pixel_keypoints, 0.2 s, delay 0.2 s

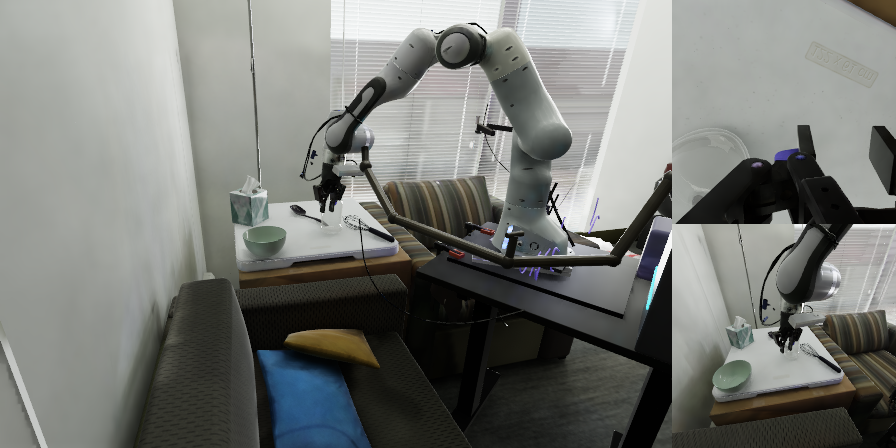R -33 -54 1367, -14 94 31, -75 11 -65, 37. Camera 584, 1 -93 -36

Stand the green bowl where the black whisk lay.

R479431492483479494468481490
